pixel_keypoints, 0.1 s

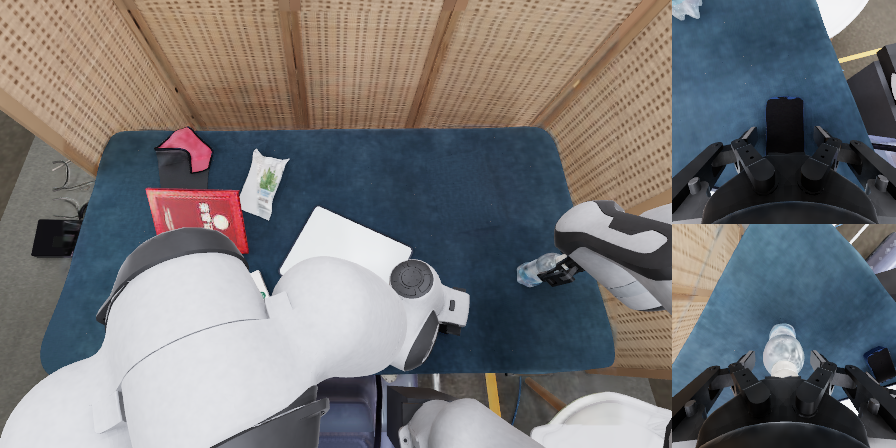R 501 93 751, -6 30 95, -77 60 -24, 81. L 231 230 807, 33 43 84, -27 90 -35, 82. Camera 857, 0 -37 -93

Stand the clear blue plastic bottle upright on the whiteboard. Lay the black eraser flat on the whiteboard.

R761544499725548492710573505 L588623500591657509596621491
